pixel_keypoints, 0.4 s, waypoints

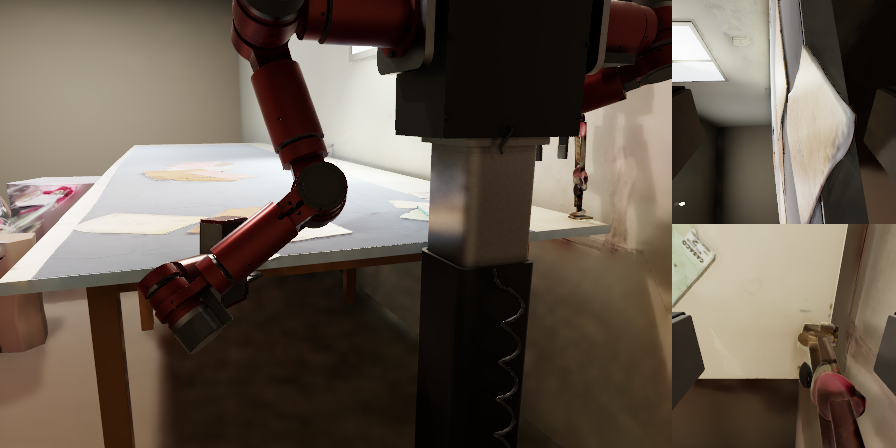R 592 -190 1366, 4 98 20, 93 -11 34, 78. L -158 54 947, 32 -9 94, -3 99 11, 78. Camera 273, 0 -98 -21

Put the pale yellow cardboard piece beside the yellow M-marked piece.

R714331500699399501725396499 L385557504419580504419502503
